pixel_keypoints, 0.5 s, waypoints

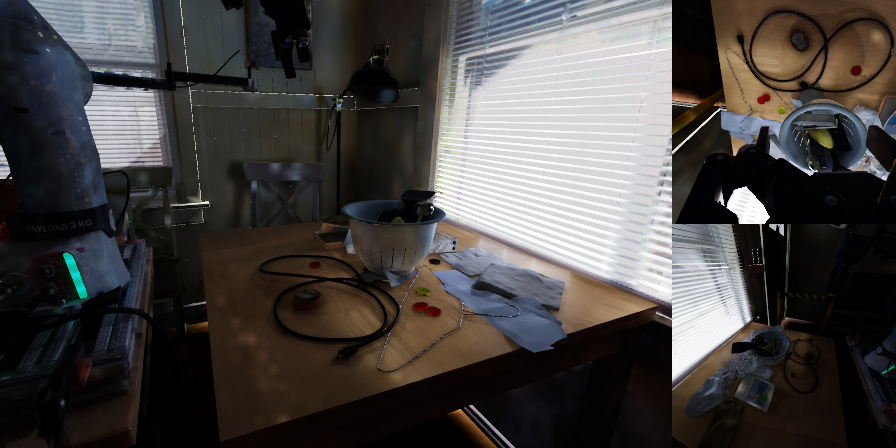R -75 -304 695, 23 96 15, -40 -5 92, 88. Camera 373, 1 -96 -28

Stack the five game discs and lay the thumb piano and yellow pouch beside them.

R471207543500284556472309535
